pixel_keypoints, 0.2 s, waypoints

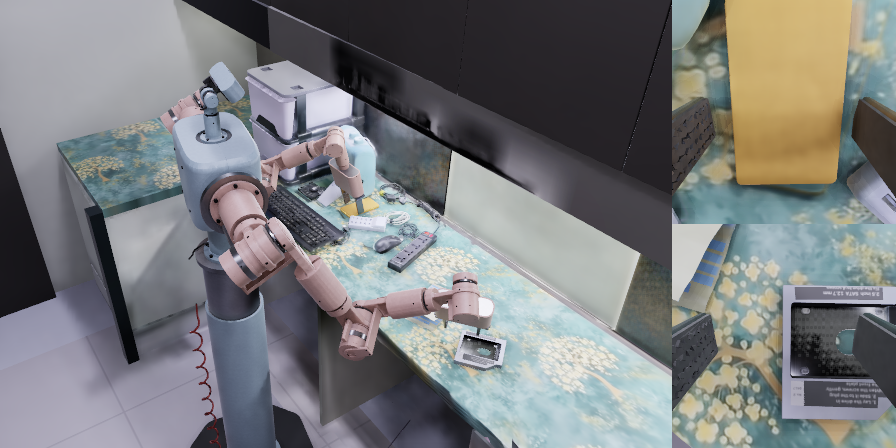R 349 284 1733, 15 47 87, 94 19 -27, 82. L 67 -71 2346, 21 72 66, 55 47 -69, 81. Camera 1292, 0 -83 -56

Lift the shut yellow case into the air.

R626630500606645501646659499 L511436501526483499509463502
